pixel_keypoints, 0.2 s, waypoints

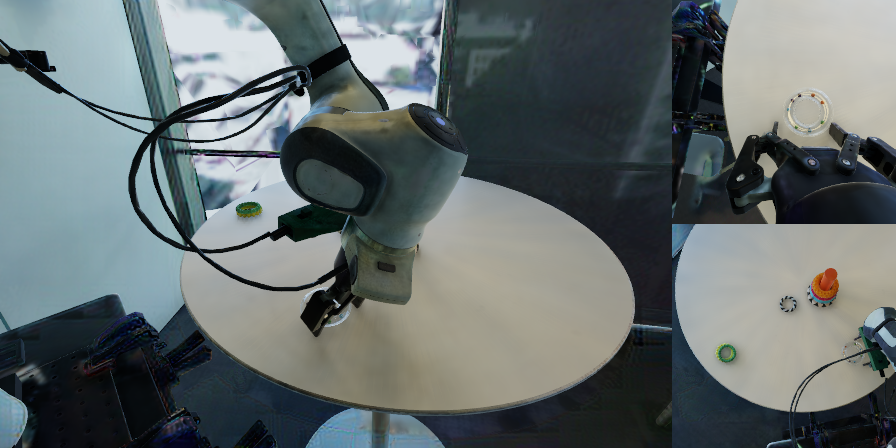R -2 148 559, -29 70 66, 70 -31 64, 88. Camera 394, -2 -89 -46

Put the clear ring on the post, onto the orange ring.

R521568516472661521520611515
